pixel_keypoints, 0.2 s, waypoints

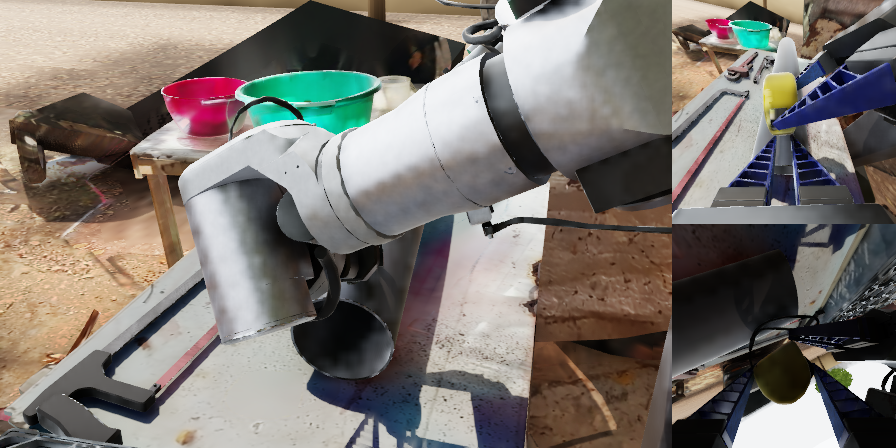R 6 -7 744, -70 69 18, -24 0 -97, 79. L 4 39 728, 23 5 97, 97 -9 -23, 23. Camera 472, 0 -91 -41

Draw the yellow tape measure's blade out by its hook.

R584374500511490475499490528 L473551501521549502486552501
